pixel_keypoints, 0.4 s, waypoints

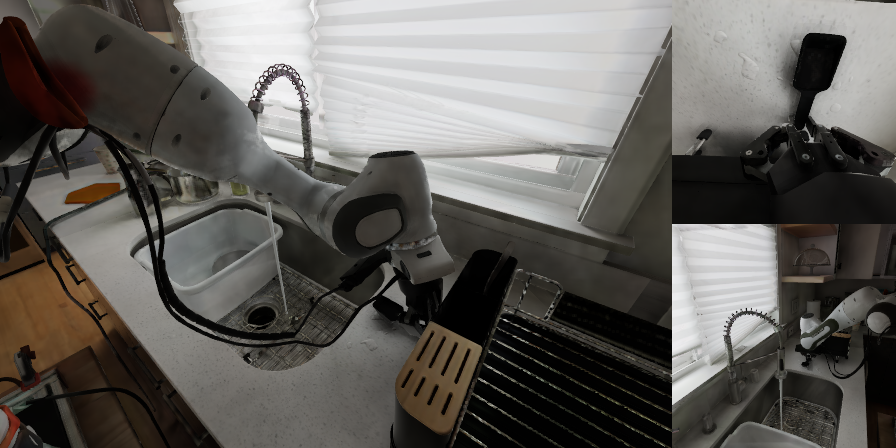R 175 205 546, 27 90 34, 60 -43 67, 23. Camera 479, -2 -85 -52

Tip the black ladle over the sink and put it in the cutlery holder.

R554559435562648468566636443
